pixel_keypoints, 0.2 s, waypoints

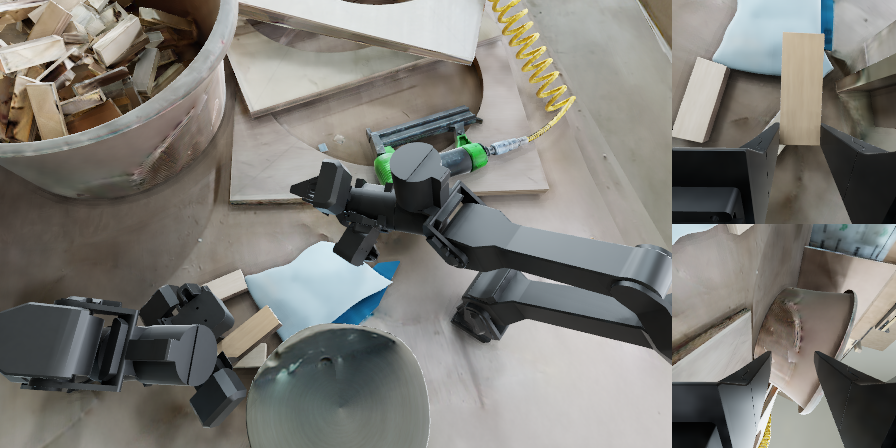R -46 -44 628, -91 -17 38, -34 -20 -92, 39. L -158 179 611, 40 24 89, 63 64 -45, 30. Camera 715, 2 -39 -92

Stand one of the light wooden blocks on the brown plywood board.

R547474500477462503459446497 L340642513413655511398626504
